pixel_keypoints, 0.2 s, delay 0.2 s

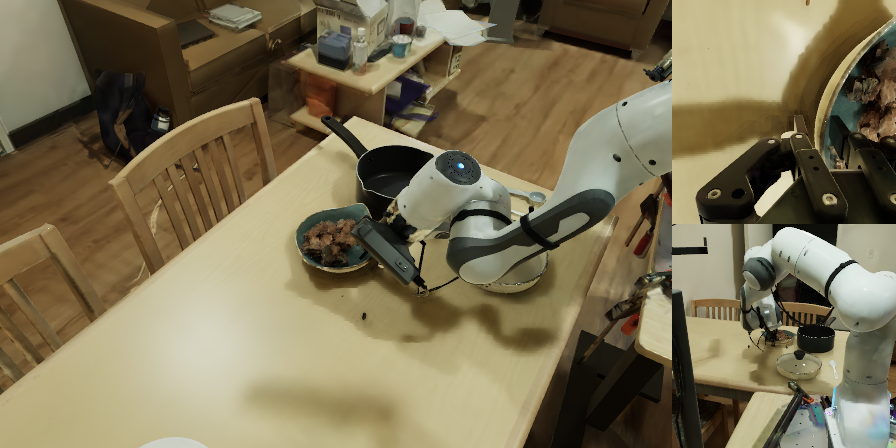R 71 74 1048, -35 47 81, -72 -69 9, 27. Camera 800, 2 -72 -69

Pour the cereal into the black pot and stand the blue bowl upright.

R559510497543563497525537498
